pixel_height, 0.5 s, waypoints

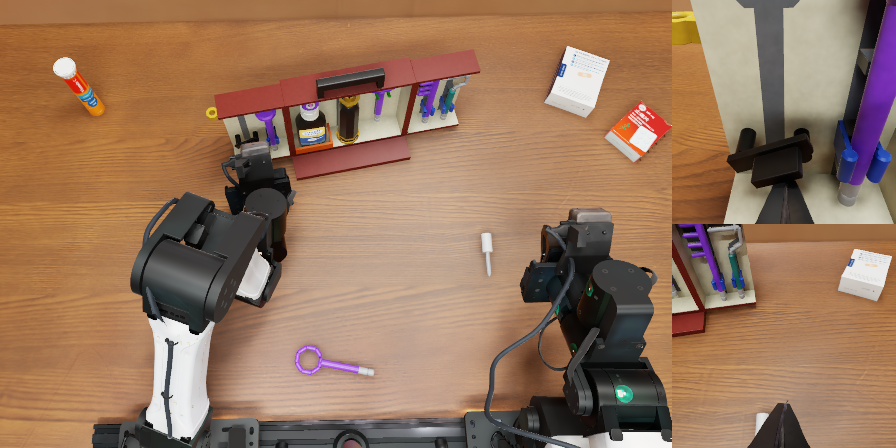R 282 728 233, -3 49 87, 100 2 3, 0. L -139 867 415, -20 25 95, 98 1 20, 0. Camera 919, 0 95 32, 100 0 0

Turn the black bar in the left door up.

R547235191 L246149081505500498500
